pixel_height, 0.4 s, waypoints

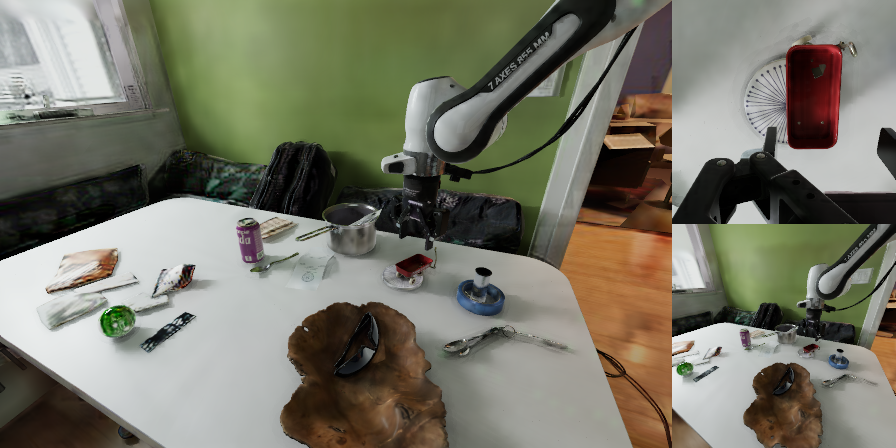R 176 345 608, 0 100 -1, 60 -1 -80, 74. Camera 459, -2 43 90, 100 4 0

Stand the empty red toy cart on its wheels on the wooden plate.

R412265048500497501501
